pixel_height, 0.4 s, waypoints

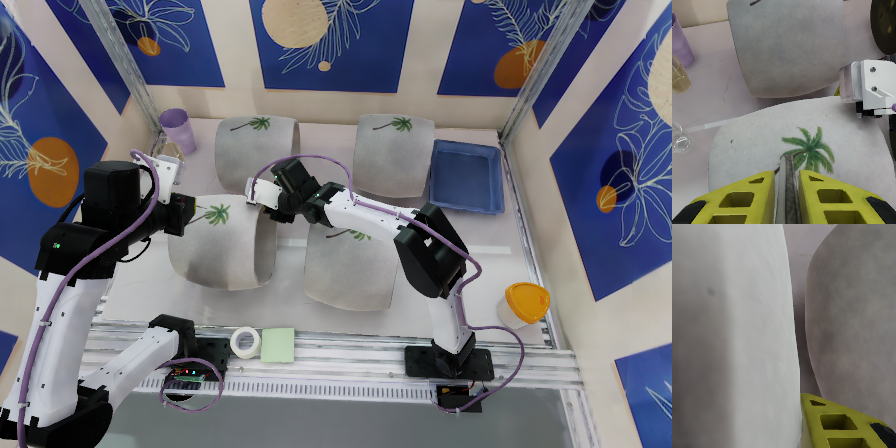R -161 777 529, -62 66 43, 20 -39 90, 11. L -286 599 411, 20 63 75, 97 0 -26, 10. Camera 930, 1 86 51, 100 -1 0

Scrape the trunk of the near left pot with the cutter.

R270204148500500499489 L188206310493500501490
